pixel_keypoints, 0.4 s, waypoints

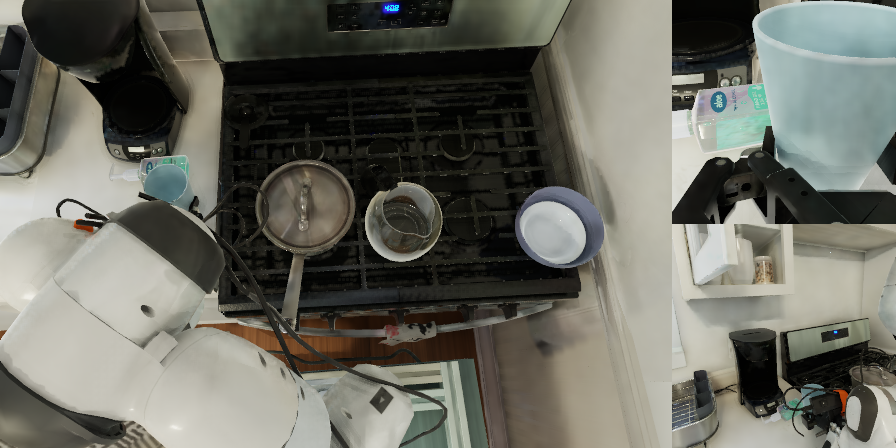R -340 -56 961, 14 -80 58, 99 13 -5, 71. Camera 971, 0 -32 -95

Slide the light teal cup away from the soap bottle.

R323544488333471488355476490
